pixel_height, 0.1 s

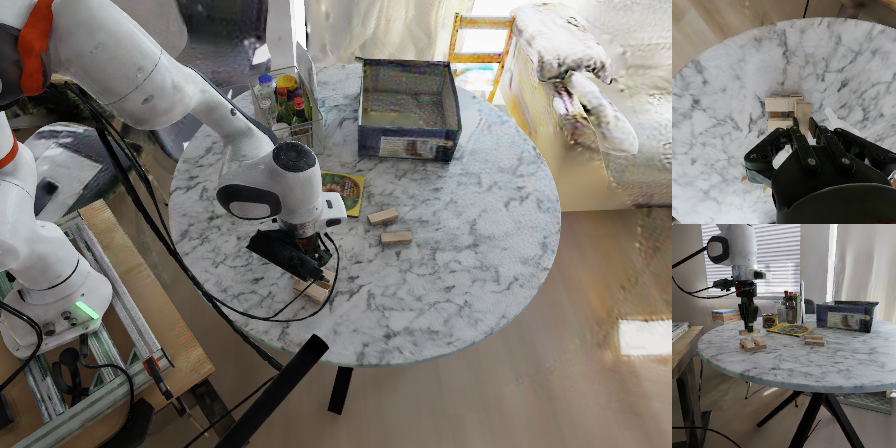R -68 875 541, -1 100 1, -85 -1 53, 24. Camera 942, 0 80 60, 100 0 0

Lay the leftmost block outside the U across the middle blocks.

R306269055499499499488
